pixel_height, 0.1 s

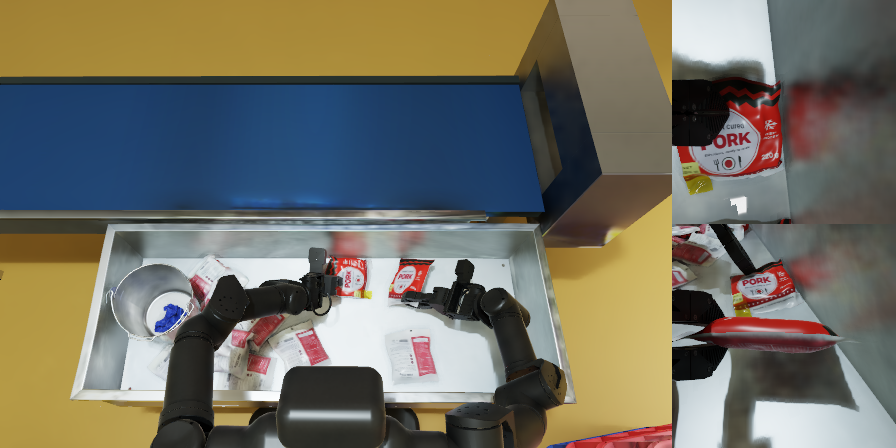R 211 1431 411, -62 74 25, 69 67 -27, 20. L -14 1468 489, 25 89 39, 97 -19 -18, 0. Camera 1510, -1 90 43, 100 1 0

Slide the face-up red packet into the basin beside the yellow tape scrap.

R407300078500500500480 L335281038499500501500
